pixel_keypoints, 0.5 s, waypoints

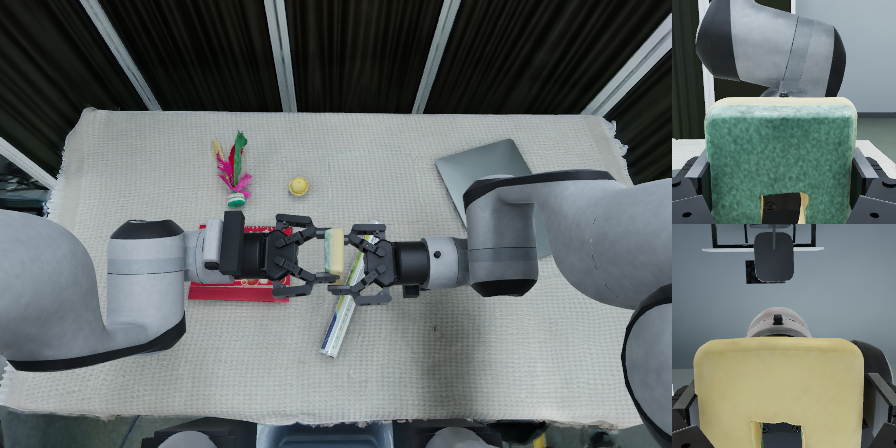R -5 70 679, -100 2 -2, 2 93 -37, 74. L -8 50 639, 100 -1 1, 1 93 -36, 59. Camera 849, 1 -37 -93

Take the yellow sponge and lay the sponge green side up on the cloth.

R596554504526513508529601503 L404552494478571521479537498
